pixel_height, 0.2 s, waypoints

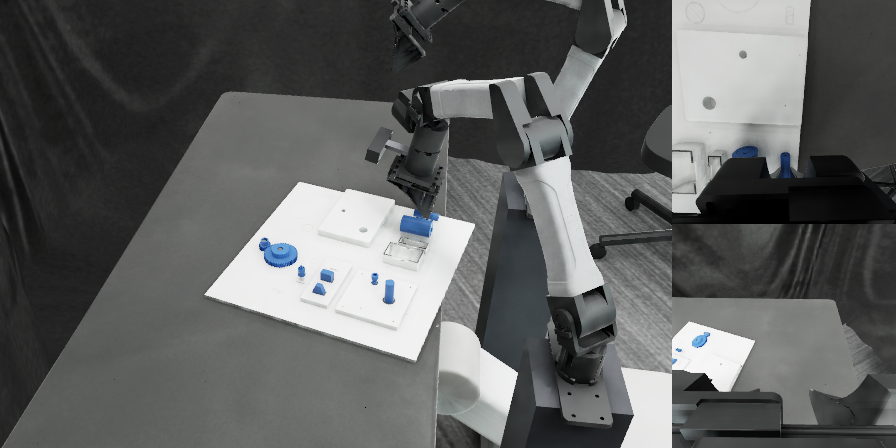R 130 600 1353, -74 67 5, 10 4 99, 74. L 182 805 1100, -18 98 6, 33 0 94, 12. Camera 829, 0 61 80, 100 0 0

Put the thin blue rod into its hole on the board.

R398061228500500500500 L428206035502500501488
